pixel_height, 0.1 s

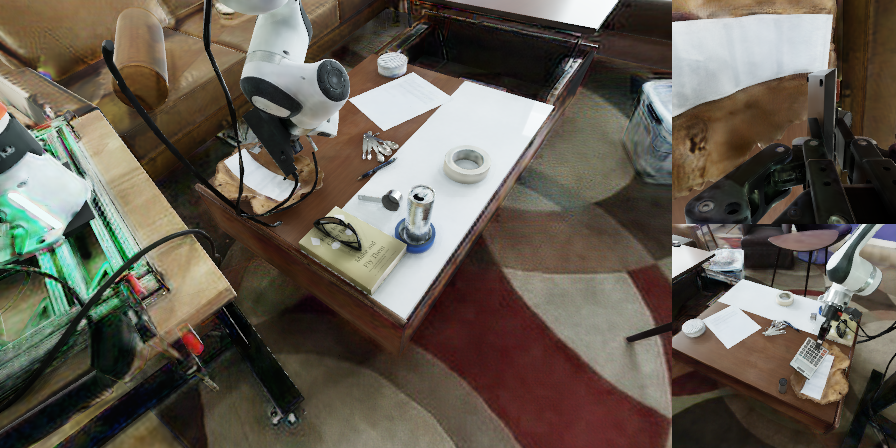R -214 558 716, -53 70 48, -50 -72 48, 14. Camera 715, -8 79 61, 100 10 0

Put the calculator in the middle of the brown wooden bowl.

R258148154500498499486
